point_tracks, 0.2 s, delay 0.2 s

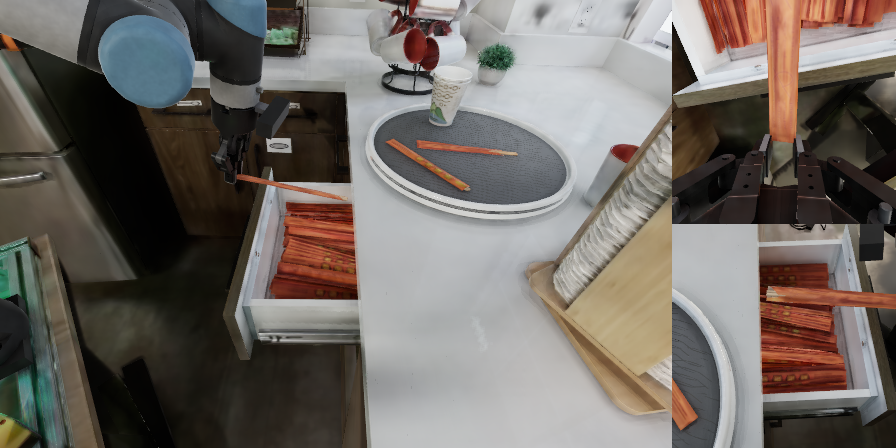R -199 -103 632, -25 64 72, -20 70 -69, 19. Camera 407, 3 -73 -69
0: (235.1, 116.0, 0.545)
1: (237.6, 165.0, 0.646)
2: (229.2, 176.7, 0.619)

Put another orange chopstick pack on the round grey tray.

0: (217.1, 102.4, 0.535)
1: (231.8, 160.1, 0.628)
2: (227.4, 166.1, 0.614)
